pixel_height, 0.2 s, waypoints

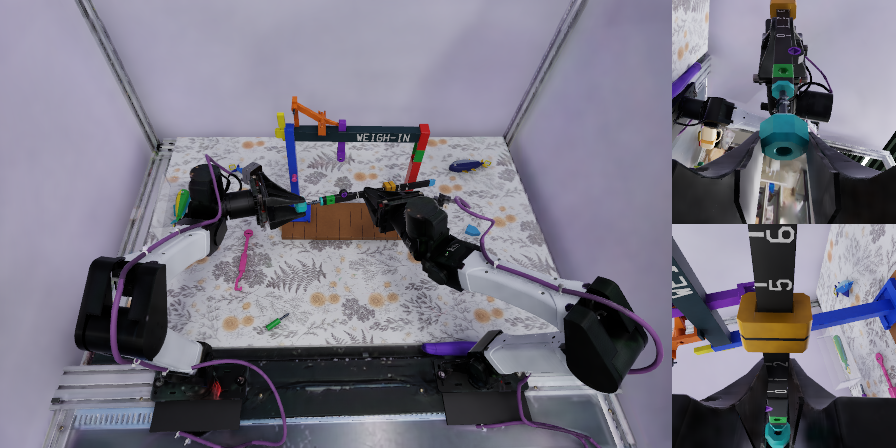R 93 656 537, -31 22 92, -1 97 -24, 16. L -63 642 491, 95 8 29, 1 -97 25, 32. Camera 899, 2 82 57, 100 -2 0

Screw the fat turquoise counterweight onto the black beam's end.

R371194244500500500484 L299205257499500500468
